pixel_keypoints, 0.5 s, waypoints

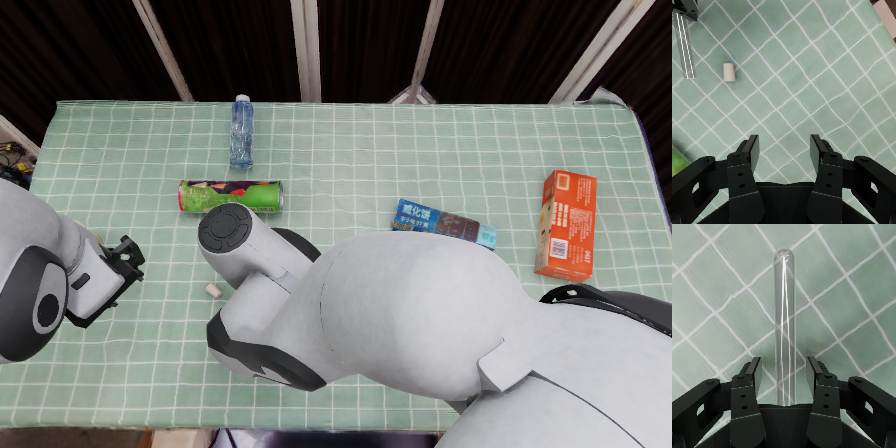R -132 125 816, 1 37 93, -61 74 -29, 41. L -347 102 686, -1 37 93, -64 71 -29, 46. Camera 834, 0 -37 -93

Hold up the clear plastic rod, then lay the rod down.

R424577505443585503425618505 L247563500270619499304569501
